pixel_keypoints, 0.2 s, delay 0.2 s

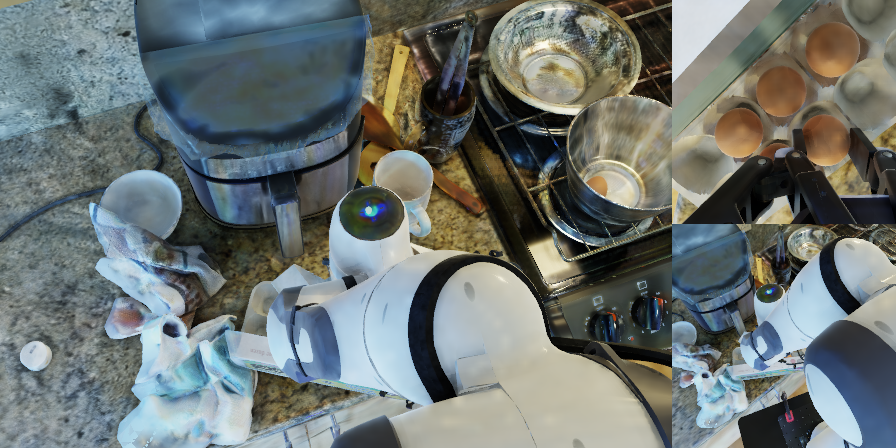R 33 129 1061, 0 41 91, -58 -75 33, 36. Camera 1070, 0 -42 -91

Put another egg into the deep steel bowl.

R529547395536620405514576406
